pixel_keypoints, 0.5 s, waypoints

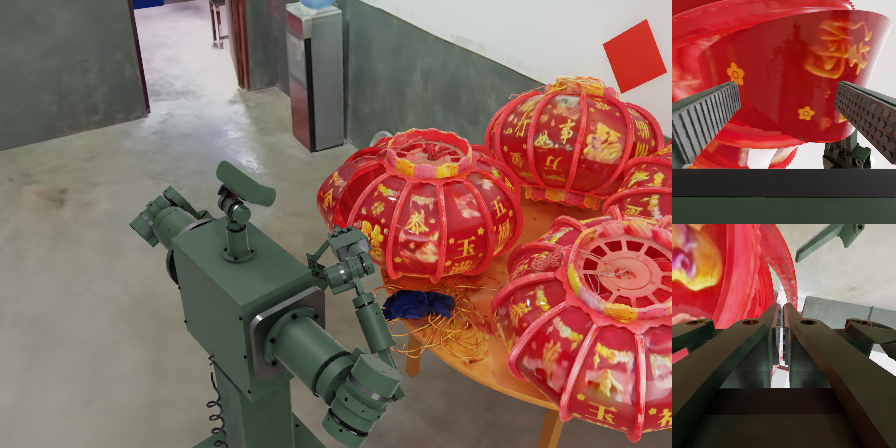R -1 17 1872, -23 -24 94, -92 37 -13, 2. L 13 74 2000, 59 -76 -28, -75 -38 -54, 83. Base. Head 0 34. Camera 1298, 0 -83 -56

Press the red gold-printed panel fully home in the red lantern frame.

R510524500502507500498510501 L482575500491525499517544501 B500500500 E500500
